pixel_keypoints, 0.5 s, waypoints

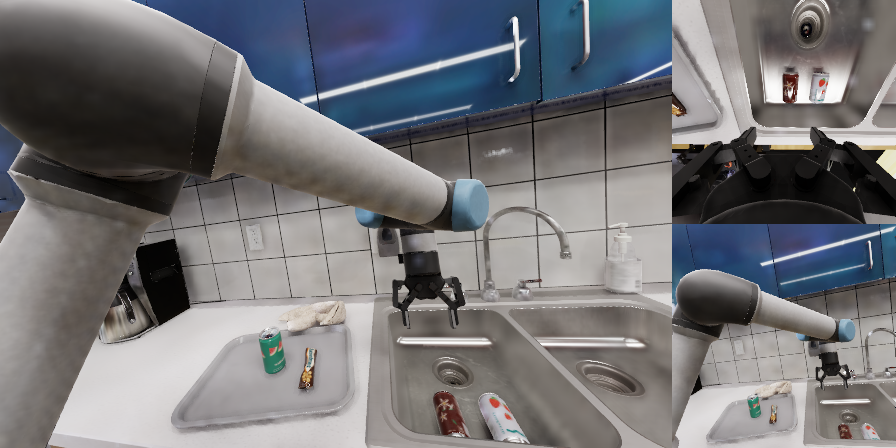R 203 217 459, 8 98 -17, 97 -11 -22, 83. Camera 429, -14 -98 -11

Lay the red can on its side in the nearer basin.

R583557487565643490619642485
